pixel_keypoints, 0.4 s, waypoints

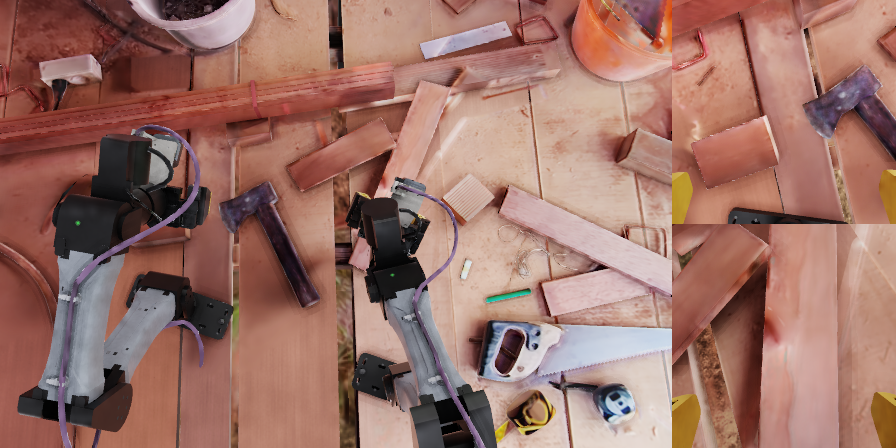R 97 -30 1038, 9 -52 85, 93 34 11, 86. L -271 -51 909, 7 -21 98, 98 18 -3, 93. Camera 1097, 0 -21 -98

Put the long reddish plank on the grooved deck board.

R551529500527462500577490500 L304475501370466501300447502
